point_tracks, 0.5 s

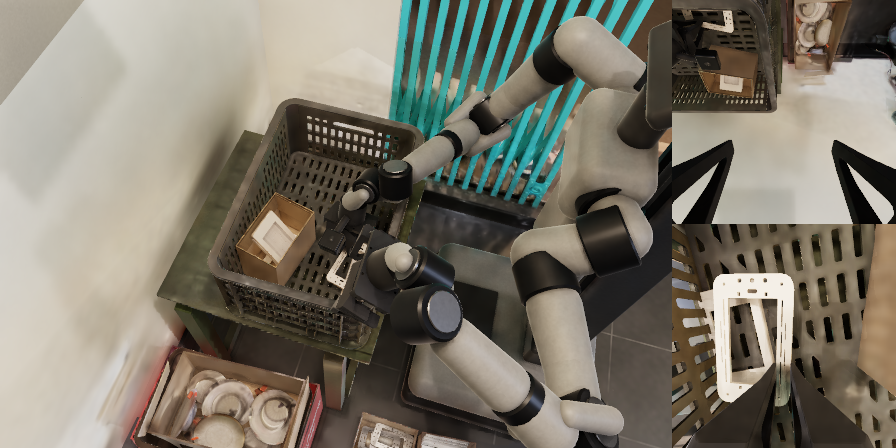R 23 52 1253, -10 74 67, -88 -38 29, 12. L 17 88 850, -52 27 81, -30 83 -47, 89. Camera 1702, 0 -51 -86
0: (353.1, 206.5, 1.173)
1: (352.9, 250.7, 1.249)
2: (340.0, 245.0, 1.258)
10: (396.6, 266.0, 0.753)
11: (336.5, 315.8, 0.824)
12: (358.1, 251.5, 0.876)

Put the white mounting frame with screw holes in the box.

0: (339.2, 196.6, 1.085)
1: (333.7, 228.1, 1.189)
2: (324.3, 227.0, 1.186)
10: (396.7, 266.0, 0.753)
11: (336.5, 315.7, 0.824)
12: (358.2, 251.4, 0.876)
